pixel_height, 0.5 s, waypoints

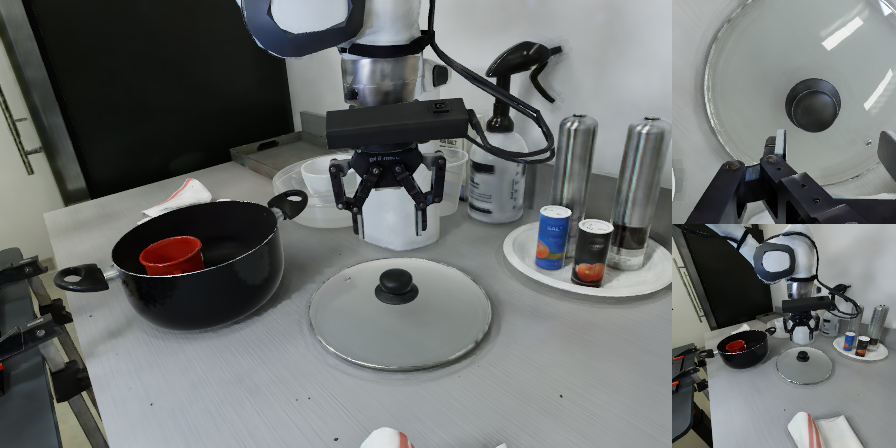R 43 257 501, 0 100 1, -100 0 6, 67. Camera 384, -4 43 90, 100 10 0

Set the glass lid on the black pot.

R396283045498502500501
